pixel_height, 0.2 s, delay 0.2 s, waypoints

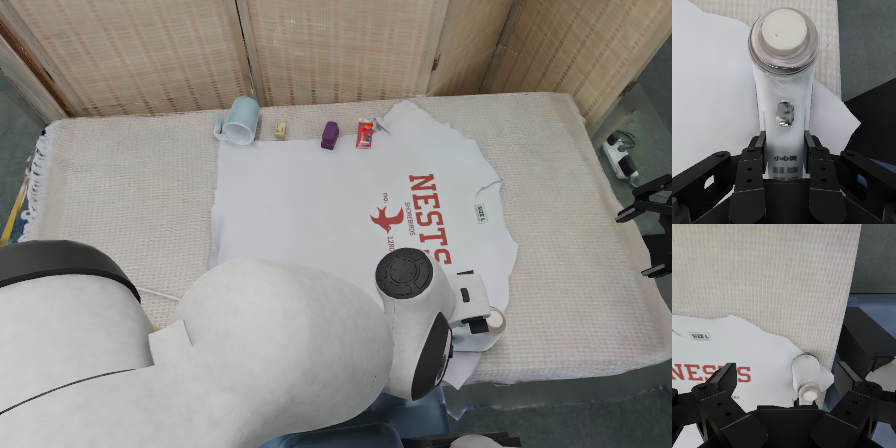R 466 589 265, -28 96 -3, 13 0 -99, 85. L 199 770 178, 36 93 1, 9 -2 -100, 28. Camera 844, 0 89 46, 100 0 0

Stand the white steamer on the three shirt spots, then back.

R636245255500500500500 L440324071502499499472
